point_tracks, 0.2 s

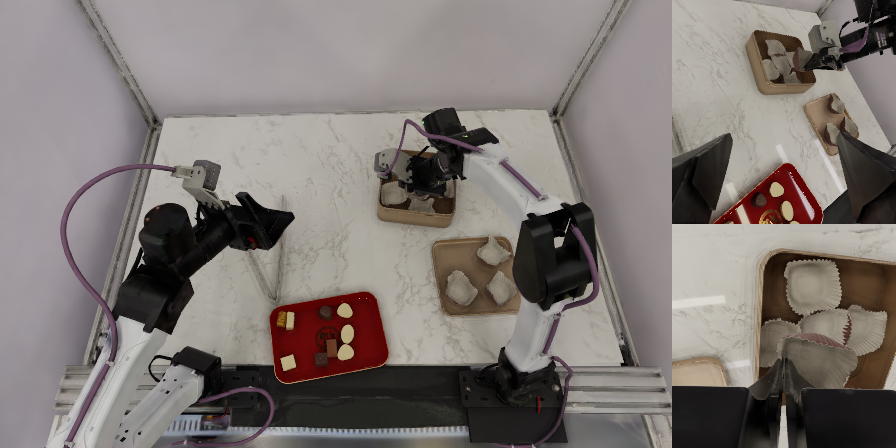R 183 -74 1005, -40 23 89, 5 -96 27, 1. L -118 -19 782, 59 -59 55, 72 9 -69, 87. Camera 969, -3 -49 -87
0: (451.5, 173.4, 0.899)
1: (417.9, 195.6, 1.003)
2: (417.9, 186.6, 1.008)
10: (217.8, 256.7, 0.717)
11: (288.5, 215.7, 0.746)
12: (250.4, 211.2, 0.819)

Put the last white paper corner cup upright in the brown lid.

0: (467.1, 204.6, 0.869)
1: (431.5, 212.0, 0.980)
2: (434.1, 203.4, 0.983)
10: (217.8, 256.8, 0.717)
11: (288.5, 215.7, 0.746)
12: (250.4, 211.1, 0.819)
